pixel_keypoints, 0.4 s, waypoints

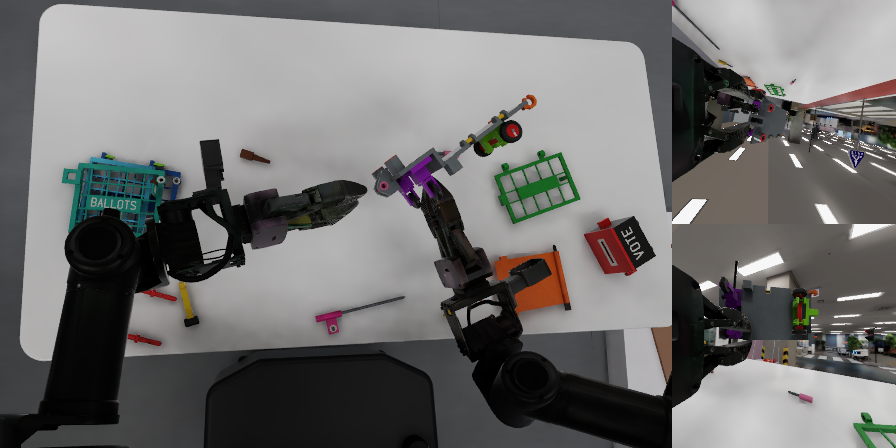R 146 -62 758, -36 -93 3, -15 9 98, 16. L 33 -36 699, 93 -22 29, 20 -35 -92, 46. Camera 843, 18 -16 -97

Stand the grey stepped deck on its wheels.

R621547499594439509590443488 L446461496536443471524455485
